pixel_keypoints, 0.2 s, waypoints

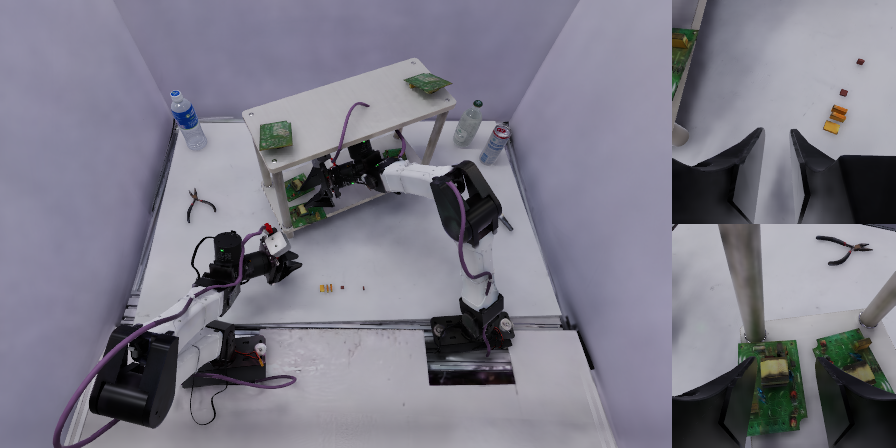R -79 -74 977, -95 31 9, -25 -88 41, 47. L -100 91 930, 85 -21 49, 45 77 -46, 19. Camera 941, 1 -51 -86

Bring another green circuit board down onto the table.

R512443508474484503468451513 L415574500462562502458547498
